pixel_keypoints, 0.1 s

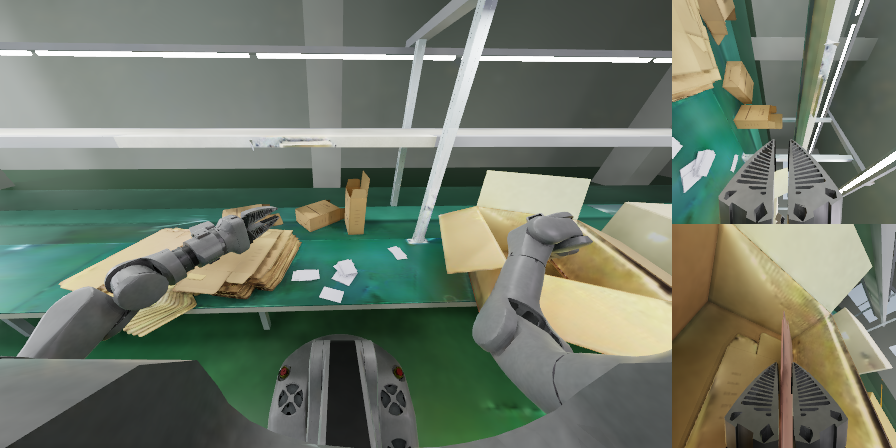R 756 107 695, 66 27 70, 74 -38 -55, 23. L -198 -32 609, 54 -43 73, 0 -86 -51, 23. Base. Head 0 30. Camera 609, 0 -86 -51

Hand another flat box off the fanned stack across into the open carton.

R706536516693550519712545512 L404511500436474496439496504 E500499
